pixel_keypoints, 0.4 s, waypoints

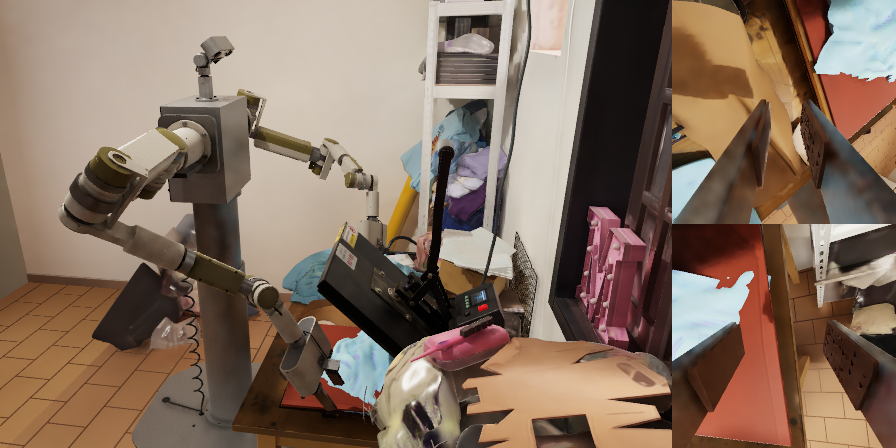R -6 381 1176, 45 78 43, -25 57 -78, 60. L 113 161 1651, -2 99 -12, -52 -12 -85, 22. Camera 905, 0 -94 -34

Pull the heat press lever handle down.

R471697490500731489492772493 L536520500531576497539576502
